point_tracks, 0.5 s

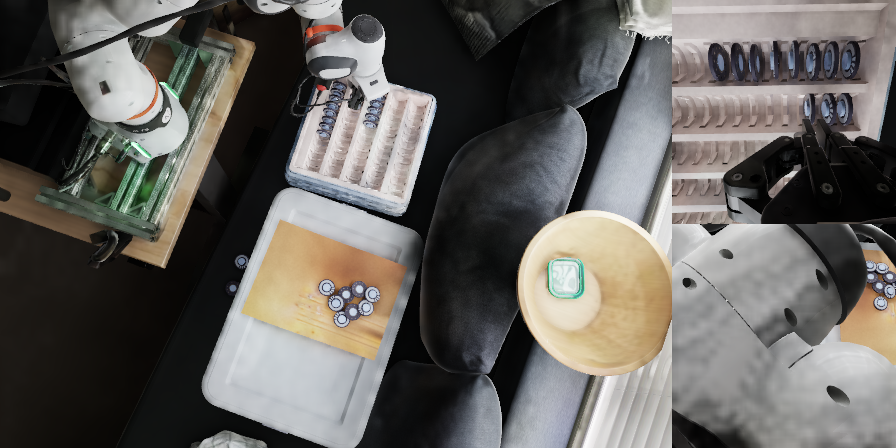R 62 -338 1497, -1 21 98, 33 -92 20, 11. Camera 1200, 0 -22 -98
0: (360.7, 79.1, 1.380)
1: (356.8, 104.9, 1.494)
2: (360.3, 94.9, 1.500)

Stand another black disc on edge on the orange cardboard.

0: (353.3, 132.3, 1.294)
1: (346.2, 154.3, 1.414)
2: (370.2, 138.6, 1.411)
